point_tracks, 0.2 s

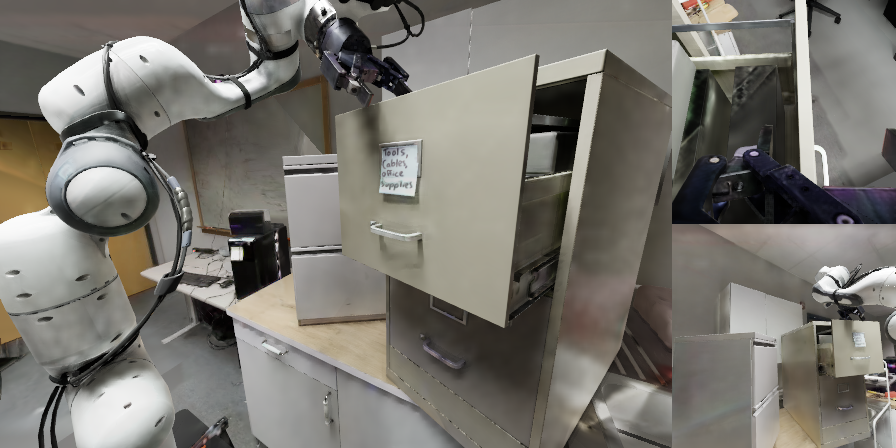R 82 -188 394, 47 80 -37, -83 25 -49, 80. Camera 652, -5 -97 -23
0: (351.6, 55.9, 0.439)
1: (412.5, 99.8, 0.419)
2: (364.4, 101.0, 0.369)

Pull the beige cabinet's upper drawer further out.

0: (344.3, 67.8, 0.432)
1: (406.4, 112.9, 0.416)
2: (357.8, 117.6, 0.366)
